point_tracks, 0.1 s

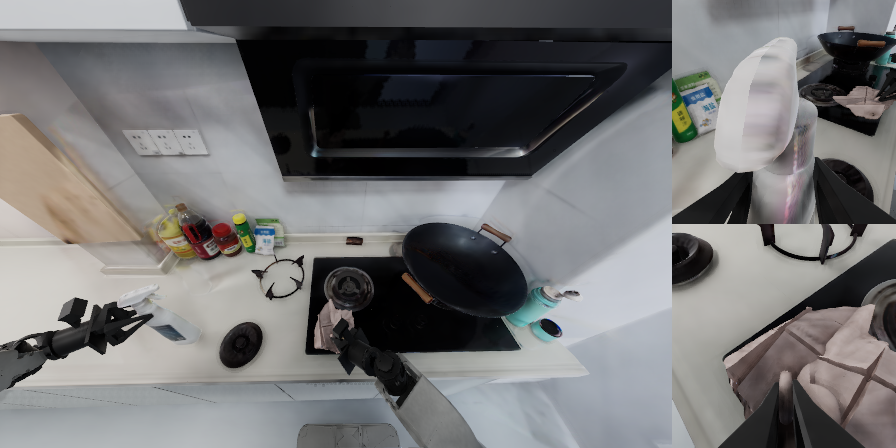R -3 365 598, -63 8 77, 64 -50 58, 9. L -504 232 502, 81 -26 53, 57 55 -61, 42. Base. Camera 756, 0 -74 -67
0: (363.3, 355.8, 0.506)
1: (332.2, 342.7, 0.589)
2: (338.1, 334.7, 0.607)
10: (78.5, 336.7, 0.439)
11: (146.9, 320.7, 0.484)
12: (147.7, 301.5, 0.521)
base: (0.000, 0.000, 0.000)

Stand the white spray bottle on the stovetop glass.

0: (367.2, 347.2, 0.501)
1: (335.5, 332.2, 0.586)
2: (339.5, 326.9, 0.598)
10: (101.9, 332.6, 0.446)
11: (166.8, 310.2, 0.504)
12: (166.6, 304.3, 0.516)
